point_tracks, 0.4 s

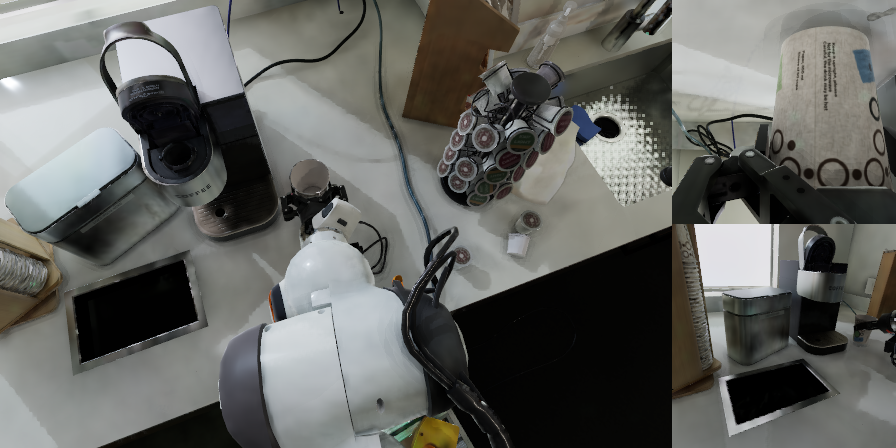R -58 -91 881, -17 -63 76, -98 18 -7, 79. Camera 860, 0 -36 -93
0: (317.8, 216.6, 0.791)
1: (331.9, 180.8, 0.885)
2: (289.5, 188.3, 0.878)

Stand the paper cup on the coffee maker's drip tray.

0: (296.5, 222.7, 0.728)
1: (310.3, 182.6, 0.823)
2: (264.9, 194.0, 0.814)
